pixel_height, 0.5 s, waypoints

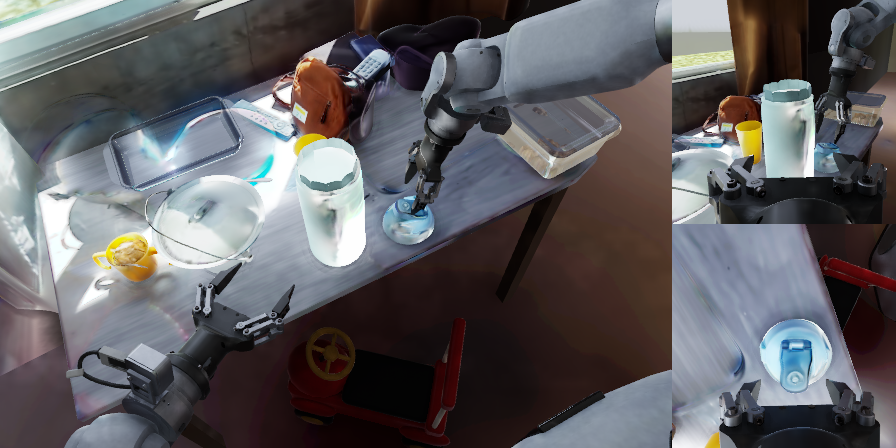R 84 772 574, -27 96 -2, 7 0 -100, 75. L -150 627 335, 43 27 86, 90 0 -44, 89. Camera 857, -6 83 56, 100 8 0

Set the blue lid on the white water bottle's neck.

R405208053499500499460 L266276230500500500501
